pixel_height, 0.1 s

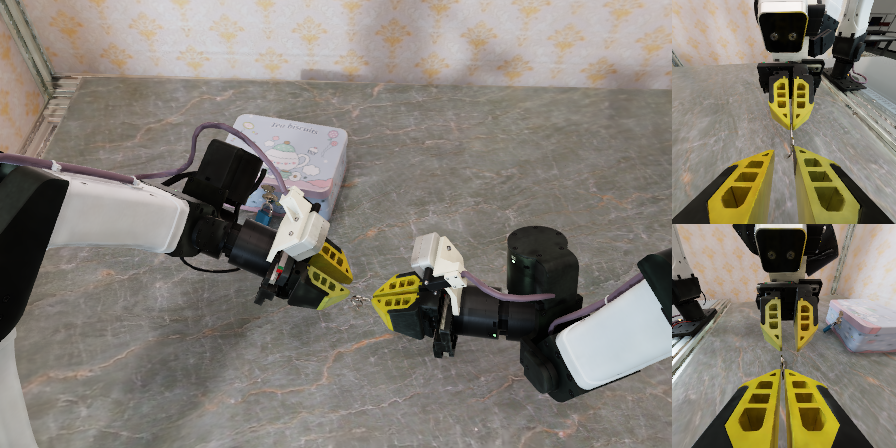R 43 608 365, -95 21 25, 26 1 97, 1. L -4 603 386, 91 33 -24, -25 -1 -97, 17. Camera 697, -1 78 62, 100 2 0

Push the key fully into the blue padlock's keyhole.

R385302088500500499499 L343285095500501500499
